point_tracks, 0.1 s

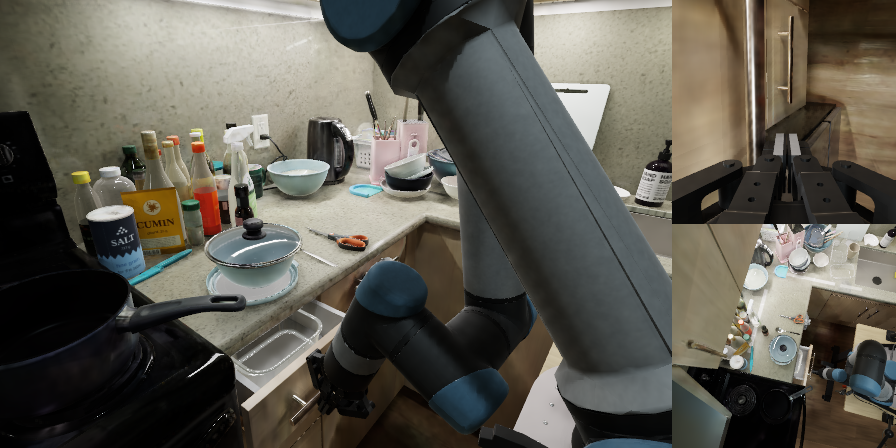R -14 292 597, -29 76 58, 73 57 -38, 1. Camera 420, 0 -92 -39
0: (350.2, 363.6, 0.528)
1: (322.6, 398.4, 0.601)
2: (332.0, 408.2, 0.593)

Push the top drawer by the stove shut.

0: (344.0, 361.7, 0.537)
1: (315.6, 394.3, 0.611)
2: (324.1, 403.6, 0.604)
